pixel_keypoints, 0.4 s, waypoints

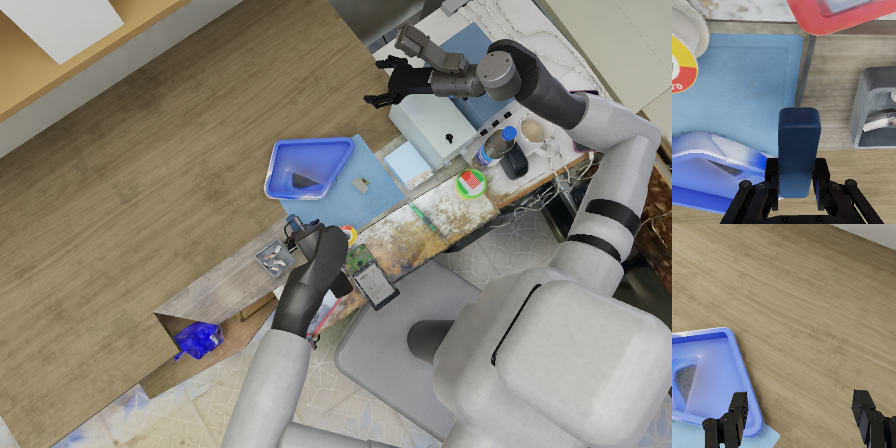R 81 -290 1021, -78 -15 60, 32 -93 18, 72. L -79 18 1129, -20 -11 97, -83 55 -11, 23. Camera 1173, 1 -19 -98

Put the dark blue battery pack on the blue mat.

R592287500532320499546257501 L487509526476500525484494522
